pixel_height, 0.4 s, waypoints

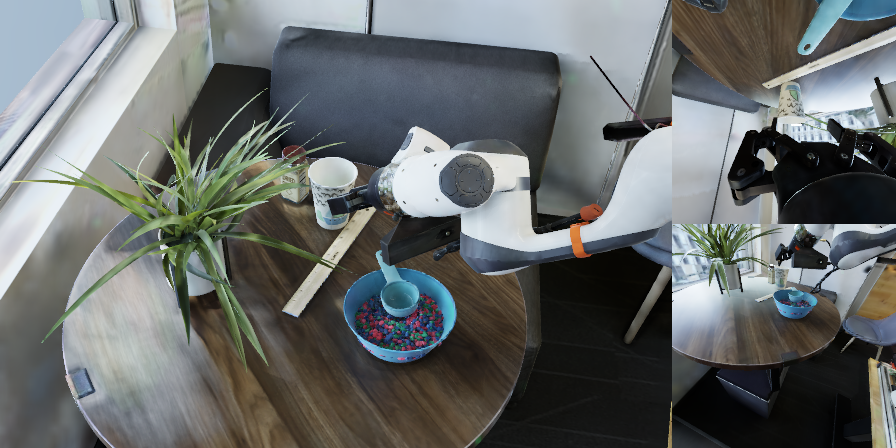R 44 813 972, -37 64 67, -88 0 -48, 88. Camera 954, 0 67 74, 100 -1 0

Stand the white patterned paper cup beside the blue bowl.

R342188098500499499500
